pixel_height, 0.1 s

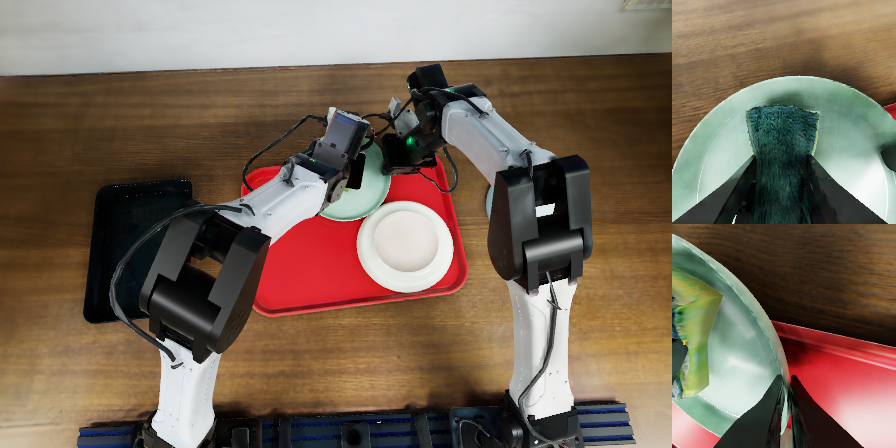R 96 760 413, -40 92 5, 90 37 22, 6. L 2 738 420, 9 79 61, 99 1 -17, 33. Camera 790, -1 93 36, 100 1 0

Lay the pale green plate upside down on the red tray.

R387169030500500500494 L336169032497476500489
